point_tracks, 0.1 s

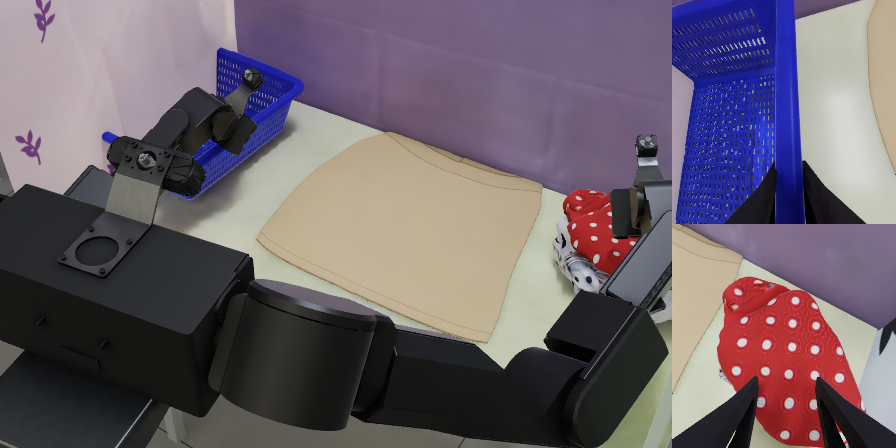R 442 -7 1299, 13 12 98, 99 -3 -13, 45. L -169 -158 1580, 25 13 96, 79 55 -28, 17. Base. Camera 1027, 0 -75 -66
0: (655.8, 208.0, 1.181)
1: (614.7, 220.2, 1.303)
2: (660.3, 218.7, 1.295)
10: (215.6, 119.2, 1.465)
11: (249.0, 140.9, 1.575)
12: (233.3, 130.1, 1.585)
base: (0.000, 0.000, 0.000)

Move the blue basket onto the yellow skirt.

0: (655.7, 208.0, 1.181)
1: (614.1, 220.2, 1.303)
2: (660.7, 218.6, 1.295)
10: (215.8, 118.9, 1.463)
11: (245.7, 138.1, 1.575)
12: (237.2, 132.2, 1.581)
